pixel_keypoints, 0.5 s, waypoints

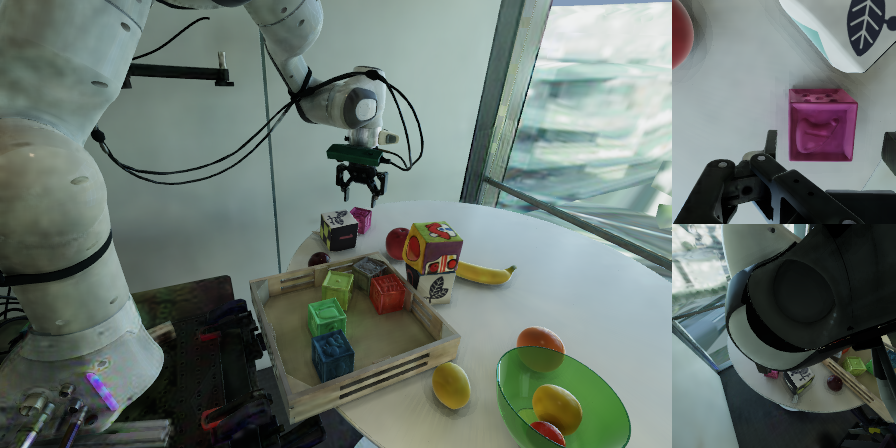R 67 -60 942, -4 88 47, -90 -24 38, 78. Camera 480, 2 -88 -48

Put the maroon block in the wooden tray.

R526430530540494527507482529
